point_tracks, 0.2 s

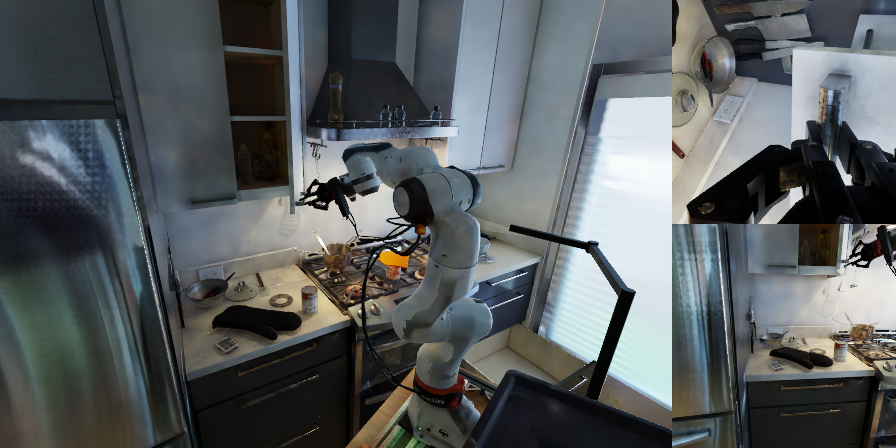R -129 -90 1272, -92 32 23, -38 -88 -28, 17. Camera 870, 0 -94 -33
0: (331.2, 191.1, 1.244)
1: (305.4, 205.6, 1.277)
2: (301.7, 197.1, 1.267)

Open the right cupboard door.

0: (350.5, 190.0, 1.269)
1: (323.2, 201.9, 1.291)
2: (321.4, 197.4, 1.283)
